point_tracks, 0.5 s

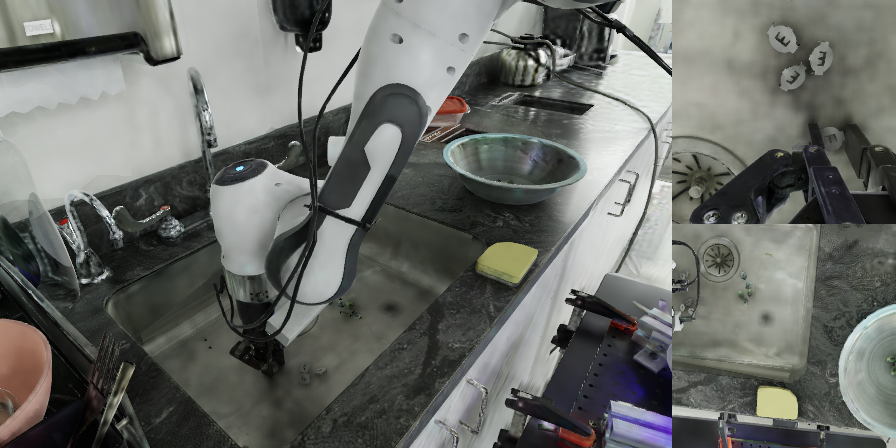R -102 226 704, 4 85 52, -56 45 -70, 21. Camera 572, -3 -85 -52
0: (264.2, 307.8, 0.642)
1: (281.4, 354.9, 0.719)
2: (264.7, 371.9, 0.690)

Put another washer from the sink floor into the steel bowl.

0: (291.5, 234.7, 0.614)
1: (302.8, 295.8, 0.683)
2: (294.4, 302.9, 0.670)
